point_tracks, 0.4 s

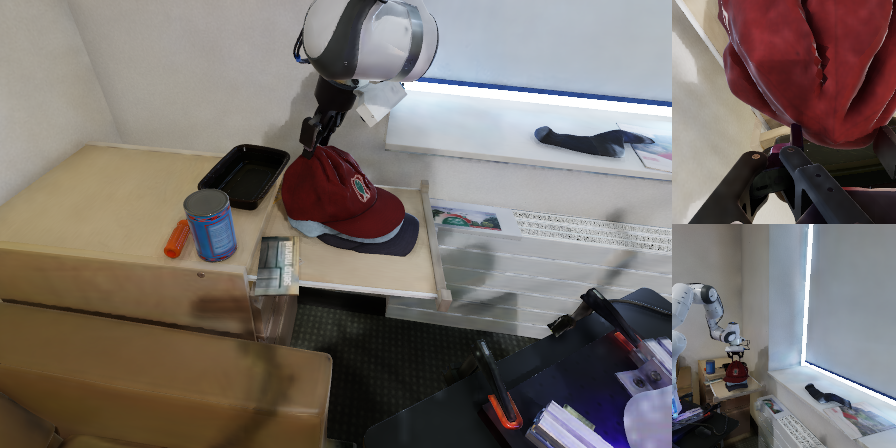R -42 -156 715, -32 60 73, -49 56 -67, 53. Camera 438, 6 -75 -66
0: (334.5, 97.4, 0.627)
1: (324.8, 140.9, 0.740)
2: (305.9, 155.6, 0.691)

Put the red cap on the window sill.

0: (334.6, 97.7, 0.628)
1: (319.1, 146.3, 0.723)
2: (313.8, 150.4, 0.710)
